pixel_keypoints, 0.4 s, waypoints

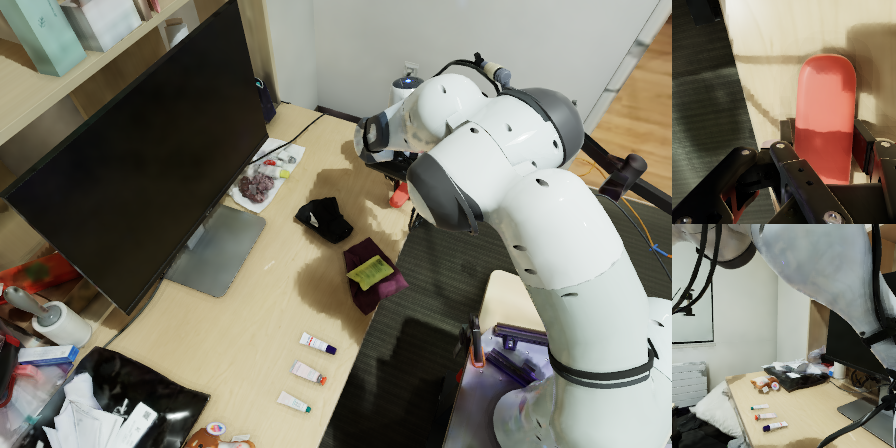R 191 -91 1169, 10 63 77, -81 -40 43, 45. Camera 921, 0 -57 -82

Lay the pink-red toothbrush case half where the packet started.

R568402503571453511564449494
